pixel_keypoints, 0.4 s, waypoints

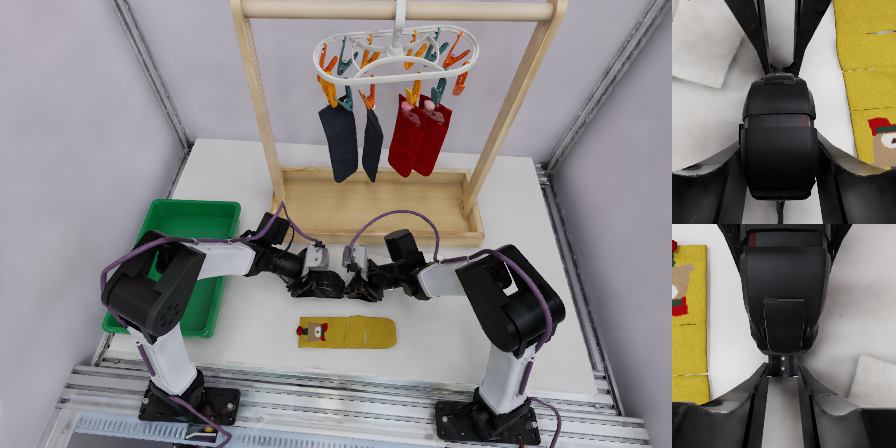R 36 165 937, -85 23 47, 8 -83 56, 21. L -33 148 923, 86 36 37, -10 82 -56, 43. Camera 889, -1 -56 -83

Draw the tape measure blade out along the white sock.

R576598491530614497531603485 L442568502485597517486586490
